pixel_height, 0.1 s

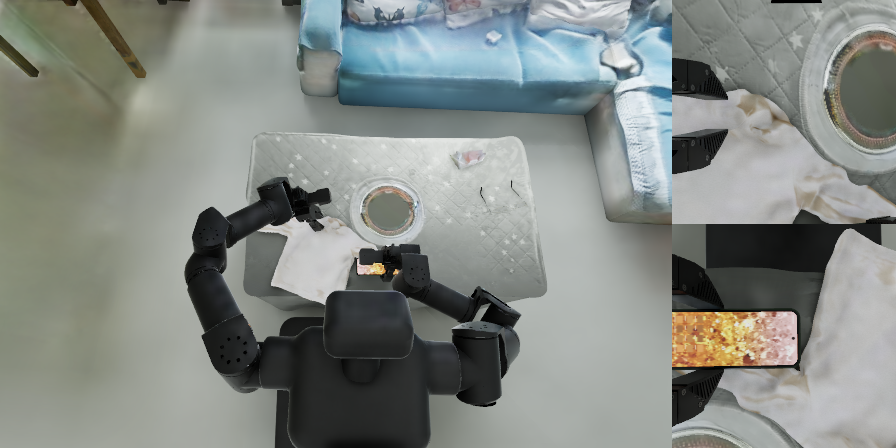R 181 1283 260, -9 100 0, 0 0 100, 67. L -55 1288 435, 32 95 0, 9 -3 -100, 34. Camera 1335, 0 95 31, 100 -1 0

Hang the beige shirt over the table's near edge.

R384265052501501499459 L318219043502504500501
